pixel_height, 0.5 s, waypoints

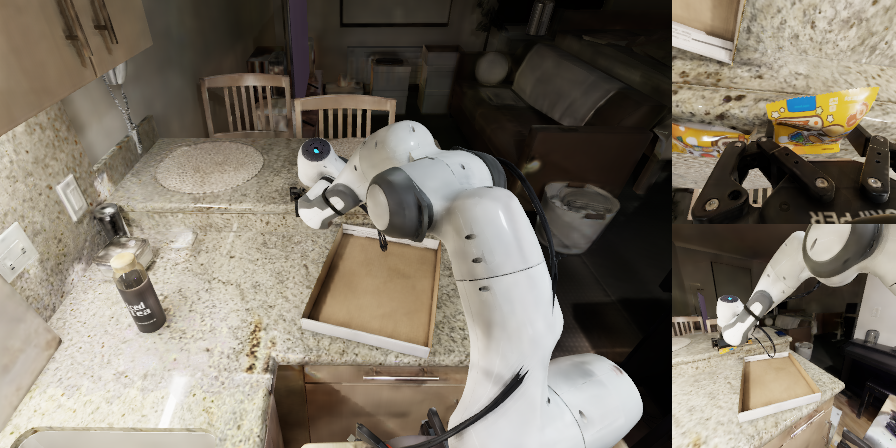R -74 684 987, -8 82 56, -99 0 -13, 79. Camera 807, 0 62 79, 100 0 0

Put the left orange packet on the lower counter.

R309197159499500500459
